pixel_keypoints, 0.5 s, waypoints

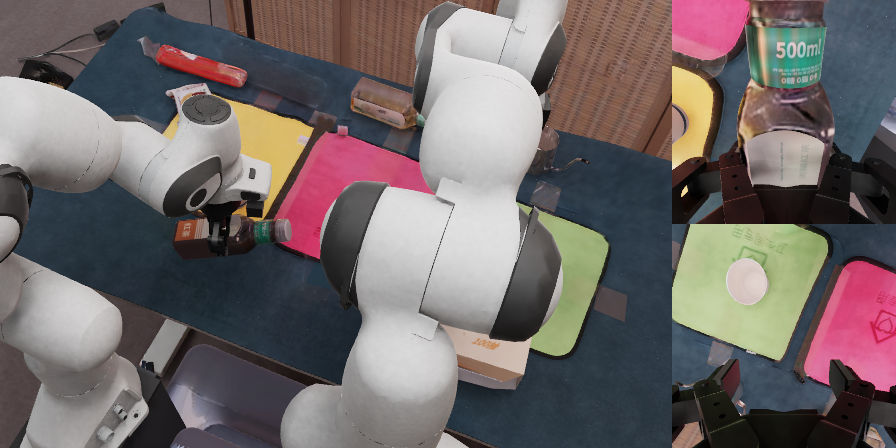R 261 -142 1204, 0 54 84, -100 -4 3, 72. L -200 21 1311, -5 56 83, -5 83 -56, 50. Camera 1226, 0 -54 -84

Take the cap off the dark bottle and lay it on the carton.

R672296500686374500630370500 L399412491419488495422467478
